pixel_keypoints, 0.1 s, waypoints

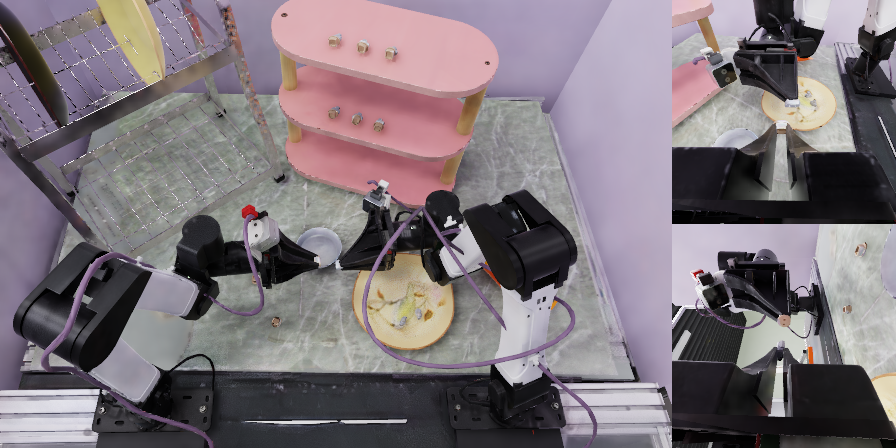R 18 65 903, -99 11 -7, 0 54 84, 9. L -44 65 900, 99 -10 11, 14 83 -54, 13. Camera 947, 1 -51 -86

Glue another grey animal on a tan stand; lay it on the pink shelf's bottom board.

R573538496508544498508553492 L409563491477561490476542485
